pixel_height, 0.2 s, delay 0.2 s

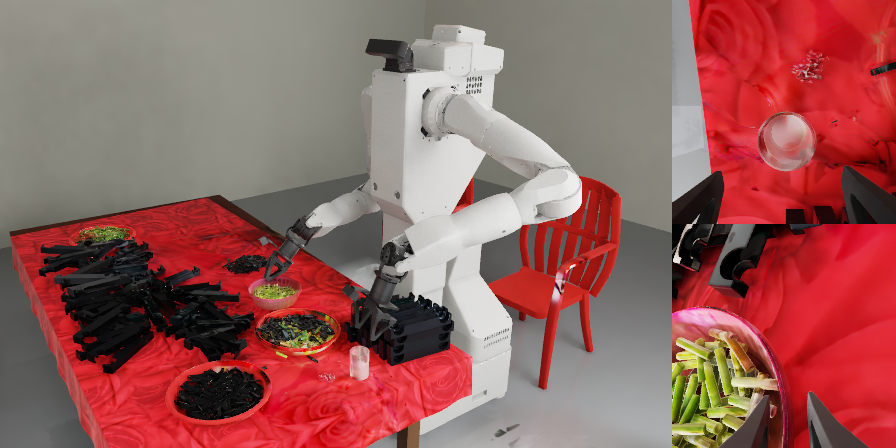R -233 876 1872, -58 68 -44, -28 34 90, 23. L 78 791 1368, -37 91 -21, -45 2 89, 71. Camera 926, 0 34 94, 100 0 0

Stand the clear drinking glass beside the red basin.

R267272068499500500502 L359351077501500500502
